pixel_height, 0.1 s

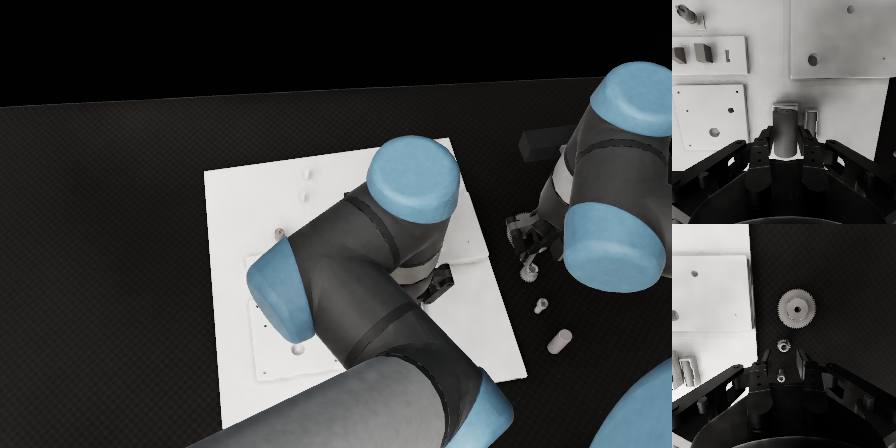R 264 687 357, 0 100 0, 99 0 16, 33. L 64 695 281, 0 100 0, 99 0 16, 30. Camera 760, 0 87 50, 100 0 0

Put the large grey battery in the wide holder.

R544251074500500500499 L390311062500500500470
